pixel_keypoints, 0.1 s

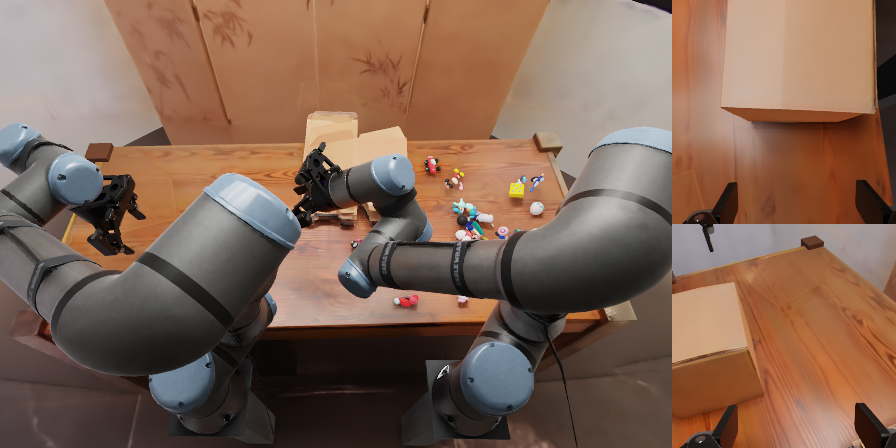R -111 -42 953, -72 16 68, 35 -76 55, 88. L -446 26 927, 26 52 82, -5 85 -52, 87. Camera 983, 0 -53 -85

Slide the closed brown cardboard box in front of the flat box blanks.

R472505508428554492439494492 L264474500296551498310486502
